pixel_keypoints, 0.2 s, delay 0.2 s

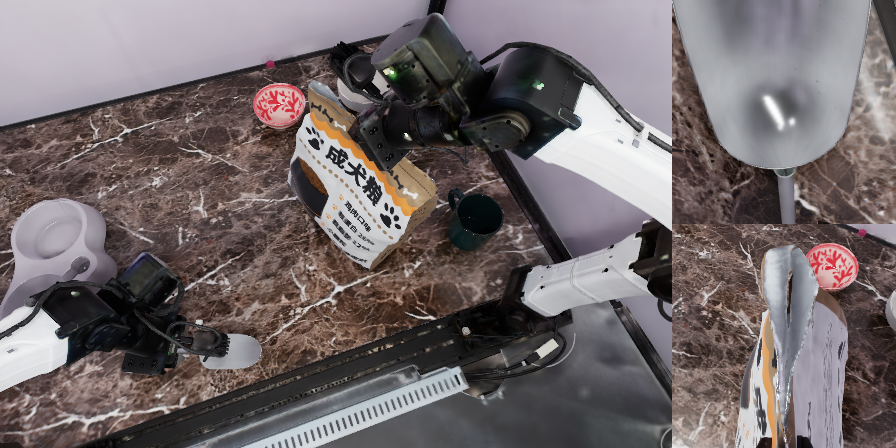R 32 -127 585, -50 -11 86, 68 -67 31, 13. L -261 206 715, 17 43 89, -8 90 -42, 29. Camera 790, 1 -44 -90

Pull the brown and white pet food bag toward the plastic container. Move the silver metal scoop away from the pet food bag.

R546356469480374465489359460 L270648398316700412325647417
